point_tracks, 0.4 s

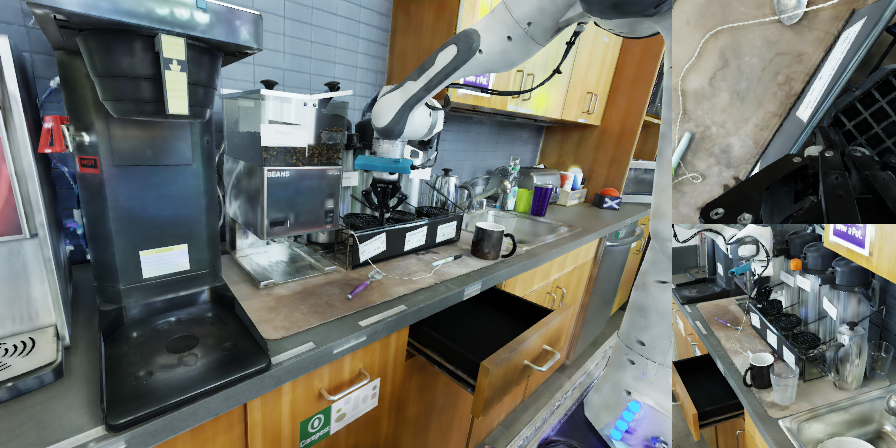R 127 -8 893, -6 96 27, -92 -16 37, 3. Camera 504, 5 -96 -27
0: (386.3, 177.7, 0.861)
1: (386.2, 221.8, 0.889)
2: (378.0, 220.6, 0.897)

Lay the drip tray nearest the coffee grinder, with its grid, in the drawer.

0: (390.5, 159.1, 0.843)
1: (390.1, 204.6, 0.872)
2: (382.8, 203.7, 0.879)
